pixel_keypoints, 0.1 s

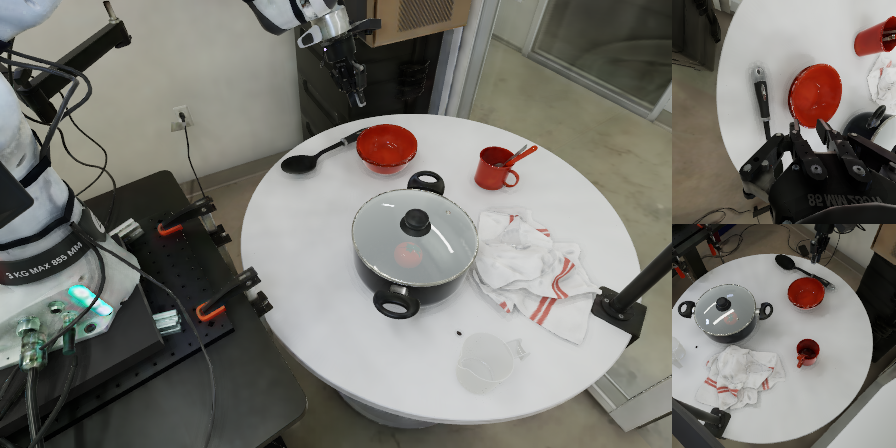R 55 -319 993, 35 80 48, 53 25 -81, 32. Camera 690, -3 -66 -75

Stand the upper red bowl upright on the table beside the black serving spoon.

R506250508516318507527318515
